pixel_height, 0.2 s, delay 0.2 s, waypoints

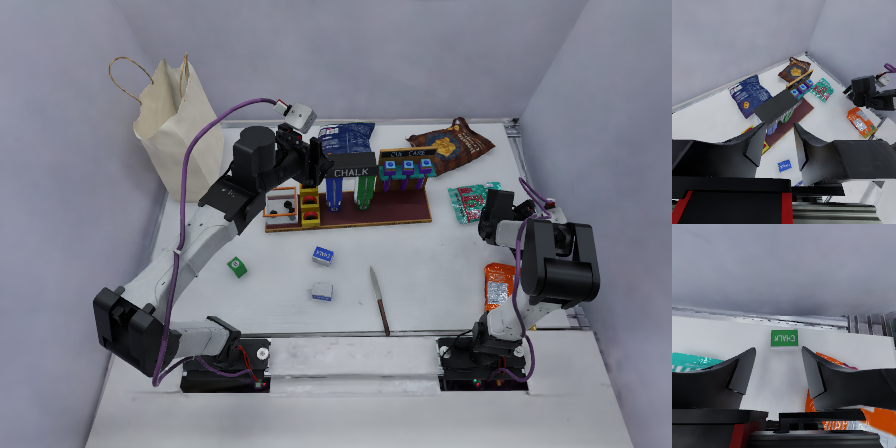R 519 893 463, 91 39 16, 15 4 -99, 72. L -35 621 518, 63 25 74, 78 -15 -61, 43. Camera 954, 0 87 49, 100 0 0

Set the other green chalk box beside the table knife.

R531240058495502498501 L321157333499501500500
